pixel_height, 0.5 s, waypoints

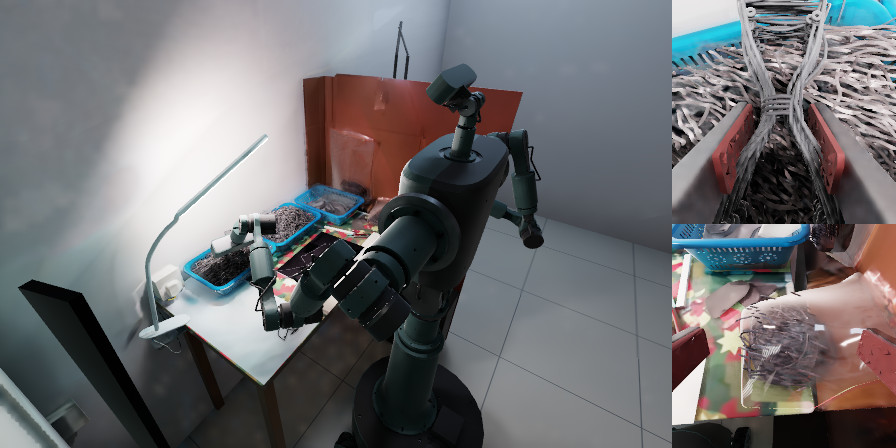R 256 728 1199, -62 64 45, 59 1 80, 86. L -370 734 906, -38 77 52, 80 0 60, 30. Camera 826, 0 56 83, 100 0 0

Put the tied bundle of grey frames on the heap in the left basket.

R396207096500500500500 L232251089500500500515
